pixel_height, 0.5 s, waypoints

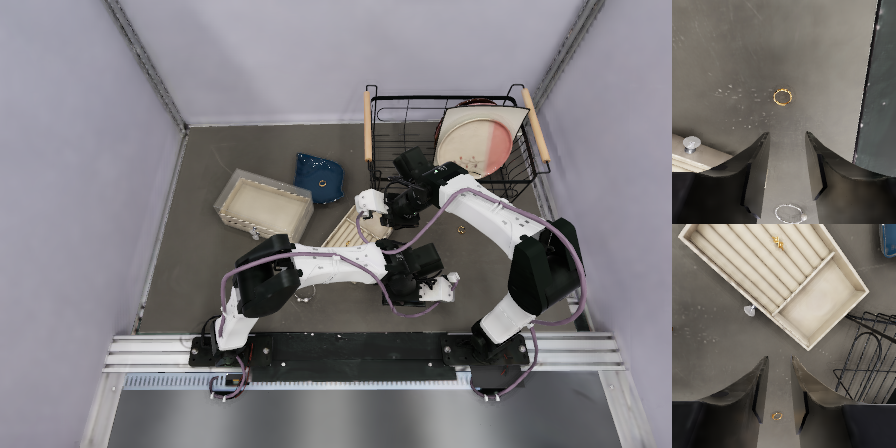R 118 816 449, -49 87 7, -13 -15 98, 23. L 121 897 288, 31 95 1, -13 5 -99, 37. Camera 946, -3 88 48, 100 3 0

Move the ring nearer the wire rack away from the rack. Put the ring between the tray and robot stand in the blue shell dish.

R412216141507550517504 L403294050494493492501
